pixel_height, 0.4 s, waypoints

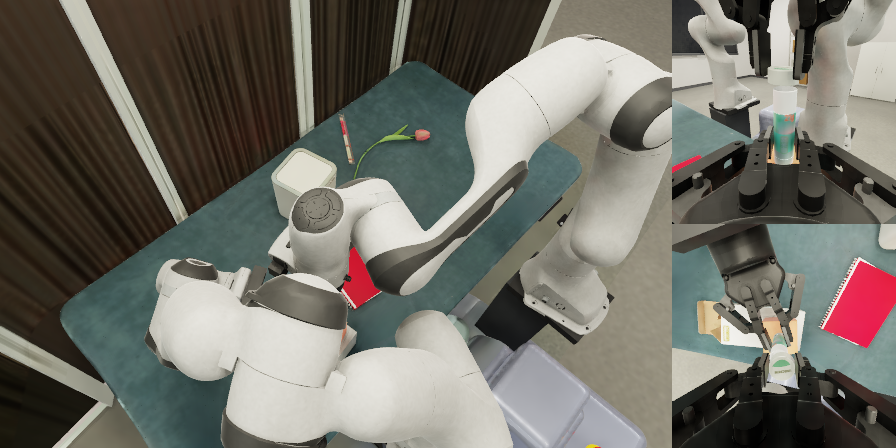R -19 833 338, 1 100 0, 52 -1 86, 28. L -32 917 336, 96 18 -22, -22 -1 -97, 23. Camera 1107, 0 85 53, 100 0 0

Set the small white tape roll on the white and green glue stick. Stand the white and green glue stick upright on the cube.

R324305267499501501472 L319320191500500500477
